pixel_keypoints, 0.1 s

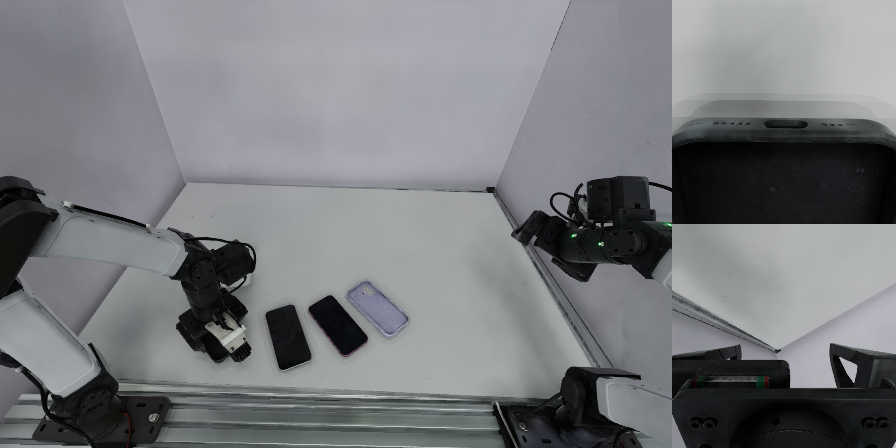R 409 47 650, -4 9 100, -83 -55 2, 99. L -253 237 690, -6 75 66, -68 46 -58, 75. Camera 652, 2 -76 -65

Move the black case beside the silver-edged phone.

R749533500 L371620497370687507399654484
